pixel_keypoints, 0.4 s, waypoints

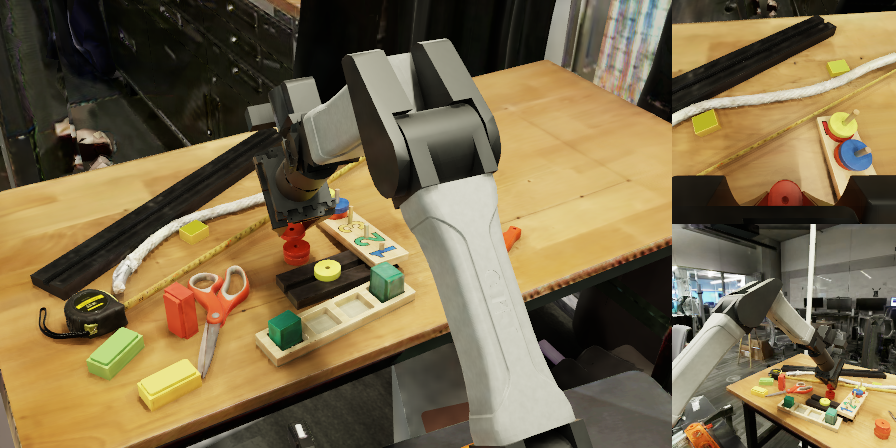R -60 6 1091, -26 22 94, 93 -22 30, 33. Camera 669, 0 -83 -57

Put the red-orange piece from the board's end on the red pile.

R480488501444527501477516500
